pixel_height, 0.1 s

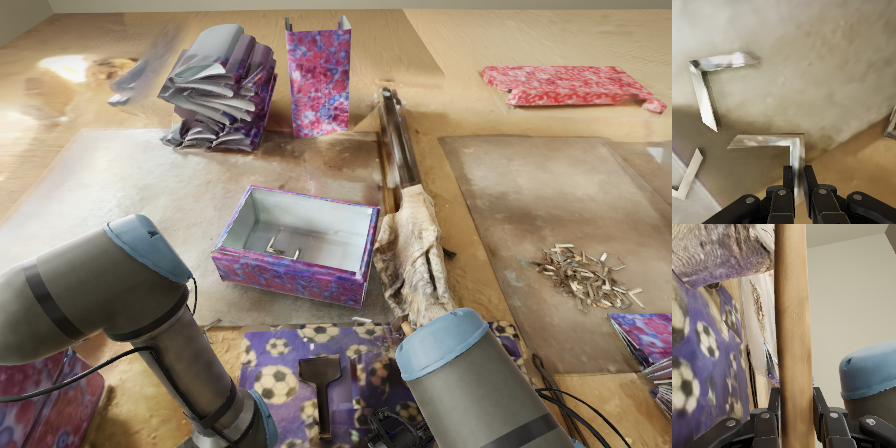R 266 887 233, 85 0 53, 9 -99 -15, 28. L -502 959 522, 0 100 0, 85 0 -52, 12. Camera 1005, 0 73 68, 100 0 0

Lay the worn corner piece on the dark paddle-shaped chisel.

R451412118500500500472 L195313069497530498489
